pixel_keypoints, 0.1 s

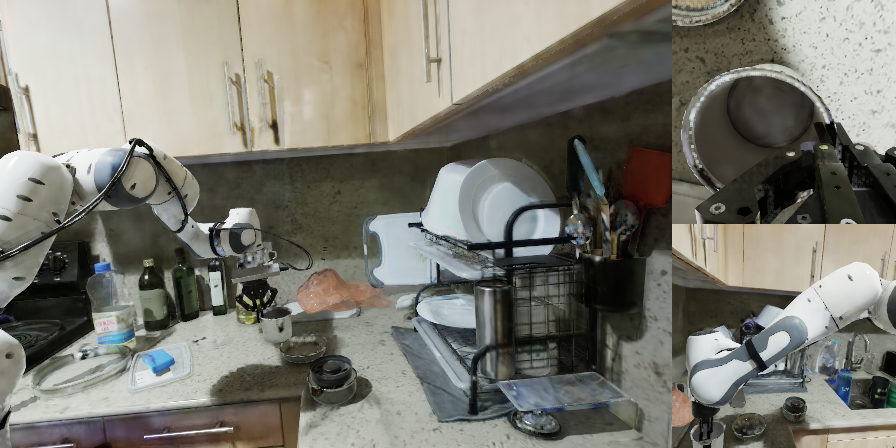R -235 293 1097, 13 98 12, -96 15 -23, 8. Camera 467, -7 -99 -11

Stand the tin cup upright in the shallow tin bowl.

R419584502429638501423640503
